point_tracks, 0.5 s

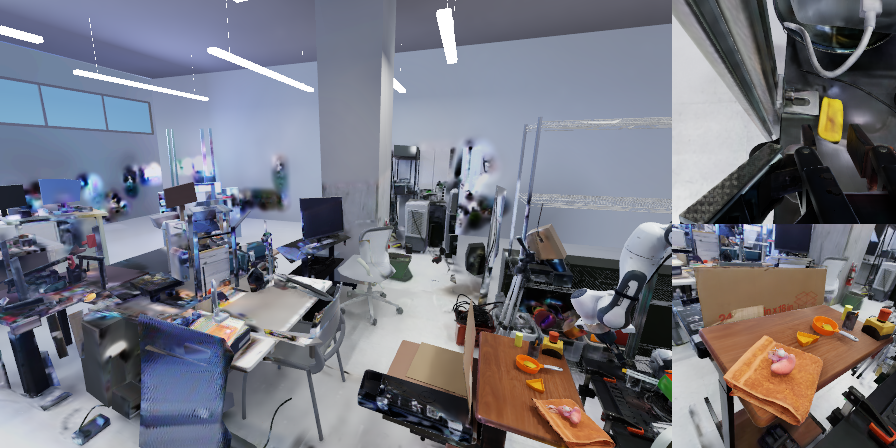R 1227 588 1341, 53 85 0, -38 24 -90, 30. Camera 888, 0 -98 -22
0: (606.8, 337.1, 1.341)
1: (619.1, 357.3, 1.363)
2: (624.2, 364.5, 1.318)

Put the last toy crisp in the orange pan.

0: (606.7, 338.0, 1.340)
1: (619.3, 358.5, 1.360)
2: (623.9, 365.0, 1.320)
